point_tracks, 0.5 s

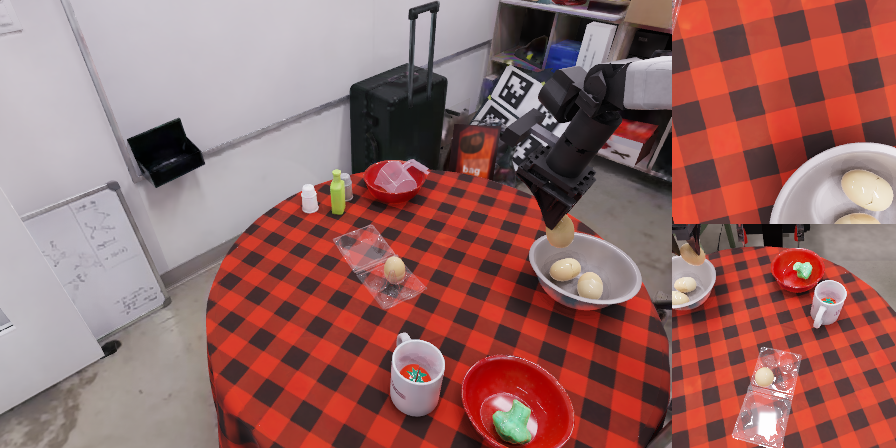R 380 -10 760, -15 62 77, 71 -48 52, 37. Camera 699, -5 -78 -63
0: (599.9, 167.4, 0.668)
1: (550.1, 225.9, 0.745)
2: (565.0, 210.2, 0.775)

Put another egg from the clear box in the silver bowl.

0: (602.9, 198.3, 0.712)
1: (560.7, 248.9, 0.795)
2: (577.4, 236.2, 0.815)
